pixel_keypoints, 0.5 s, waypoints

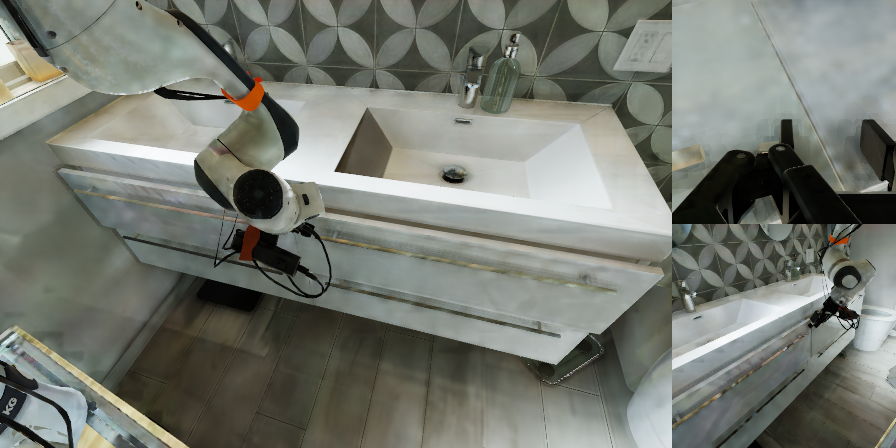R -114 0 796, -2 14 99, -91 -42 4, 49. Camera 450, -6 -70 -71

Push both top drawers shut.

R452475523469494521447477520
